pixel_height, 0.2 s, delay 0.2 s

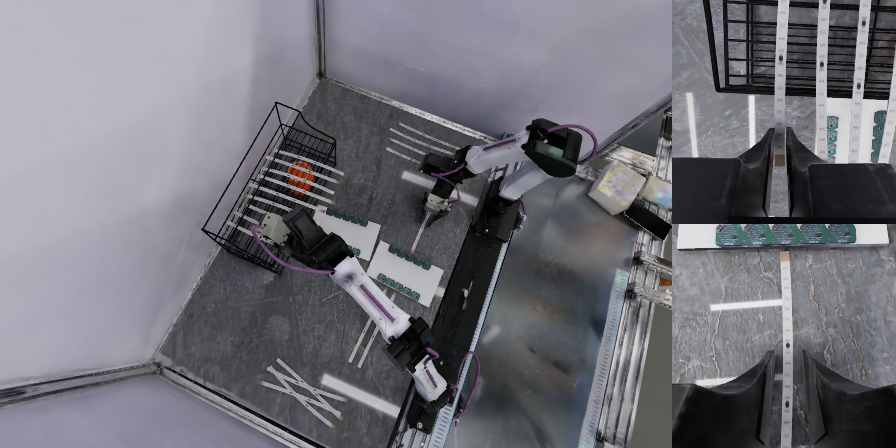R 298 1119 369, -37 53 -76, -89 1 45, 24. L -110 956 234, -57 79 22, 37 1 93, 8. Camera 1142, 1 95 31, 100 -1 0

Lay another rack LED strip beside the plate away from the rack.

R424216064501508501499 L296250198502500506492
